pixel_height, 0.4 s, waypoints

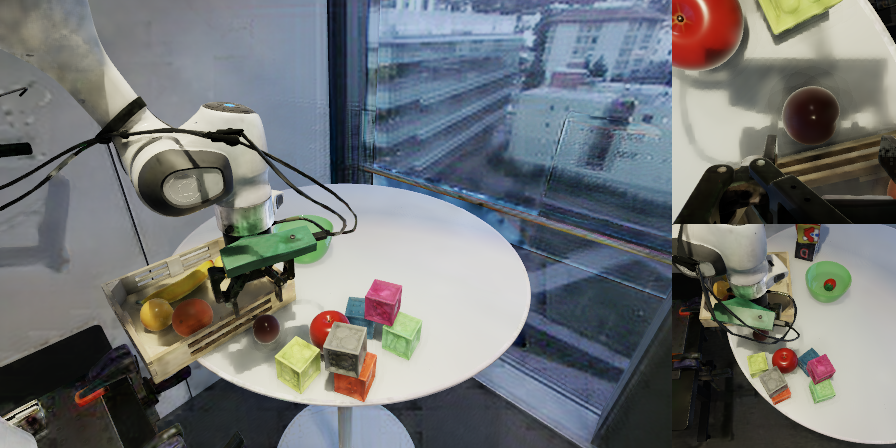R -146 429 478, -1 100 -1, -87 -1 -49, 75. Camera 510, -1 48 88, 100 1 0

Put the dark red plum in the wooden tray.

R266330021500499499499
